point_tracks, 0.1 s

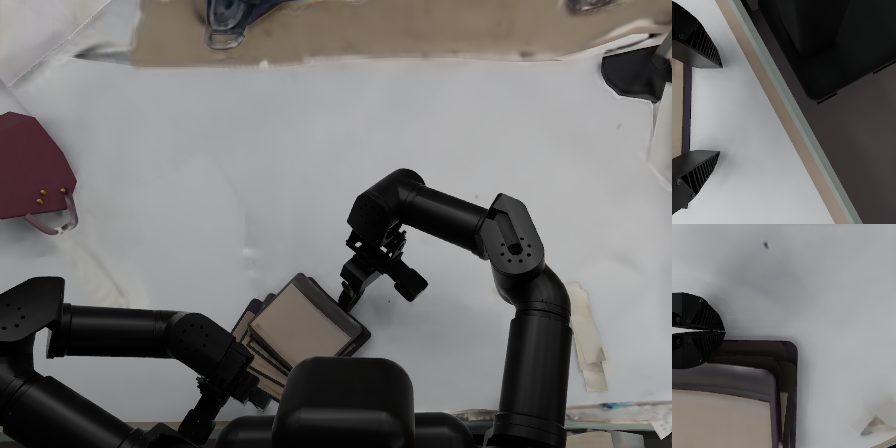R 24 172 1236, -26 68 69, -62 43 -66, 0. L -187 346 1170, 2 44 90, -87 -44 24, 76. Camera 1198, -2 -44 -90
0: (363.5, 269.2, 1.153)
1: (350.1, 301.3, 1.242)
2: (344.5, 306.1, 1.229)
10: (234.2, 381.4, 1.062)
11: (225.5, 380.9, 1.181)
12: (264.4, 404.9, 1.159)

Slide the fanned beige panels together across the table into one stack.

0: (359.0, 271.0, 1.151)
1: (345.5, 303.4, 1.240)
2: (339.9, 308.3, 1.226)
10: (234.1, 381.4, 1.063)
11: (225.6, 381.0, 1.181)
12: (264.1, 404.8, 1.159)
